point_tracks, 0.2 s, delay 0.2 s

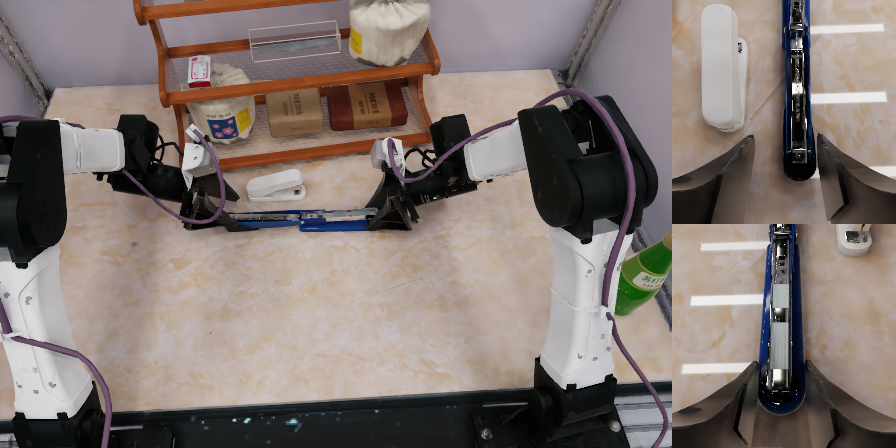R 60 -15 882, -92 25 30, -3 -81 58, 36. L -179 -29 863, 92 16 34, 5 84 -53, 51. Camera 745, 0 -56 -83
0: (436.5, 197.2, 0.846)
1: (371.2, 228.2, 0.865)
2: (368.9, 203.0, 0.898)
10: (160.3, 194.2, 0.822)
11: (231.4, 224.2, 0.844)
12: (233.9, 190.6, 0.882)

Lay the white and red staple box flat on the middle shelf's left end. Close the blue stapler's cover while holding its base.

0: (436.5, 197.2, 0.846)
1: (371.1, 226.2, 0.868)
2: (369.1, 204.8, 0.896)
10: (163.4, 203.4, 0.835)
11: (232.8, 234.0, 0.855)
12: (235.8, 201.2, 0.895)
